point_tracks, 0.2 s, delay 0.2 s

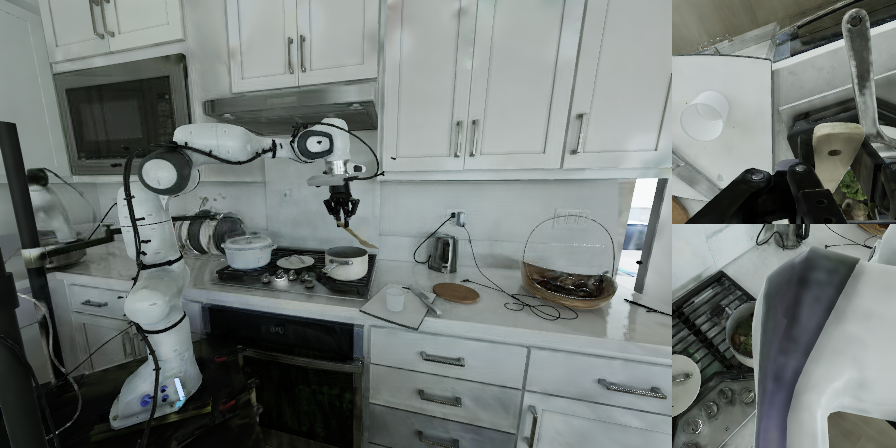R 24 -1 844, 9 97 22, -82 -6 57, 25. Camera 473, 0 -99 -17
0: (339.9, 189.9, 0.817)
1: (348.2, 224.2, 0.831)
2: (337.5, 223.5, 0.857)

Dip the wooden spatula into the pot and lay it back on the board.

0: (358.0, 221.4, 0.784)
1: (366.3, 252.6, 0.827)
2: (361.5, 251.6, 0.839)
